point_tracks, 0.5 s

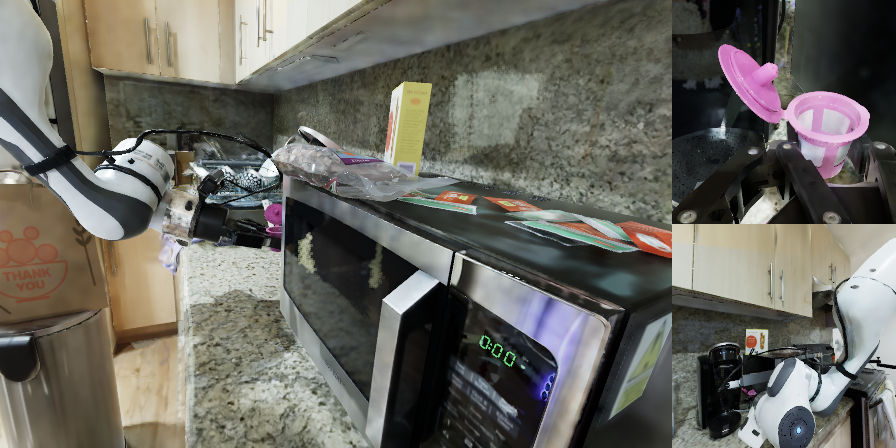R -119 36 687, 92 27 27, 20 25 -95, 39. Camera 366, 7 -96 -28
0: (221.5, 225.6, 0.655)
1: (279.0, 237.0, 0.715)
2: (279.9, 245.4, 0.659)

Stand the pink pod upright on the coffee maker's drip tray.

0: (225.0, 224.4, 0.661)
1: (282.4, 237.3, 0.702)
2: (282.8, 240.1, 0.683)
